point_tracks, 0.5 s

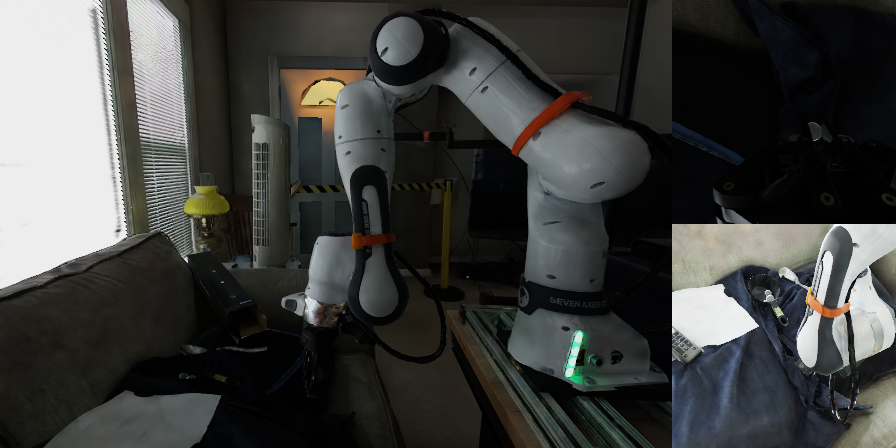R -55 354 666, -17 98 12, 22 15 -96, 17. Camera 535, 0 -99 -16
0: (318.5, 342.0, 0.652)
1: (307.8, 391.0, 0.684)
2: (310.4, 403.1, 0.648)

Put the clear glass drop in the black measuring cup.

0: (282.3, 305.9, 0.650)
1: (273.0, 358.1, 0.676)
2: (273.3, 363.8, 0.657)
